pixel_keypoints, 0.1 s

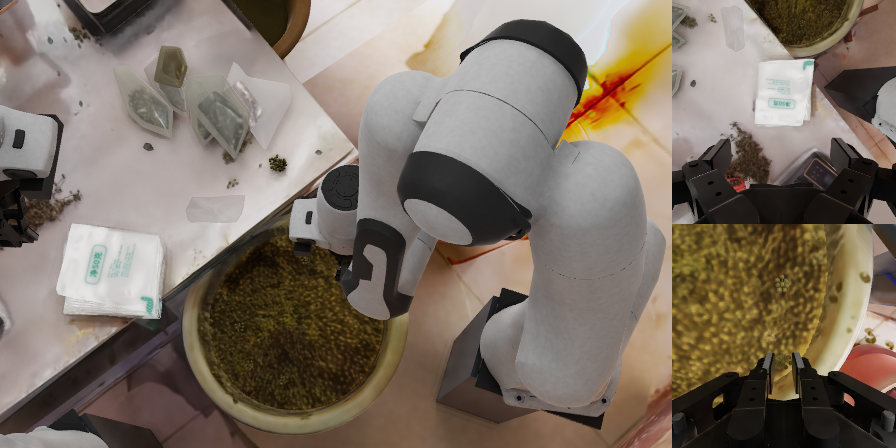R 19 57 1297, 1 32 95, 12 -94 32, 17. L -382 -28 944, 2 33 94, -4 94 -33, 85. Camera 1648, 0 -32 -95

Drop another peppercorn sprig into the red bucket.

R549463507545516506547481507 L160410500
